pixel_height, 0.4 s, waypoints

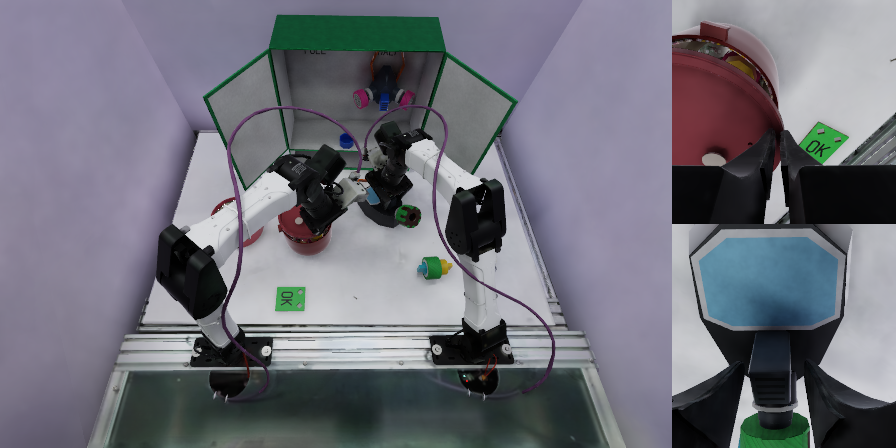R 160 781 523, -11 98 15, 82 1 57, 48. L -42 694 377, 27 95 14, 51 -2 -86, 7. Camera 850, 0 87 49, 100 0 0

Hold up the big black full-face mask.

R390200068500500500452 L321229156500500500493
